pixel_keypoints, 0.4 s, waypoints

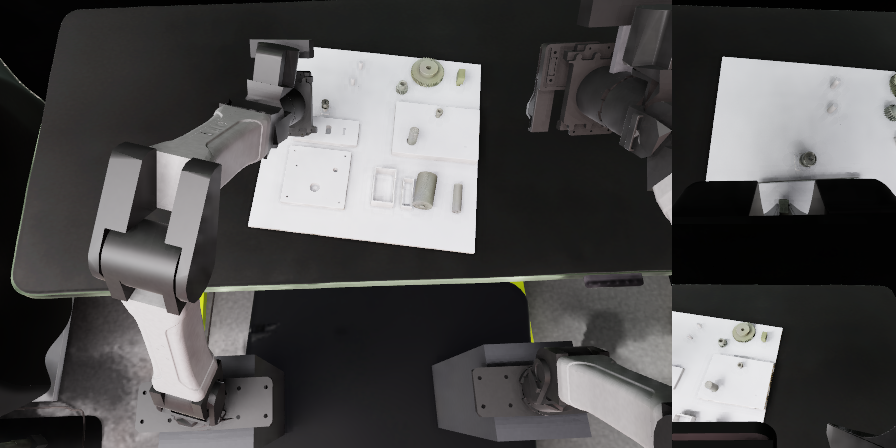R 294 -150 639, -2 -48 88, 100 -5 0, 74. L -55 -180 866, 23 -37 90, 97 9 -21, 6. Camera 786, 0 -35 -94

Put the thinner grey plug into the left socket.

R769374500687333500758327500 L456361500476349507466347503
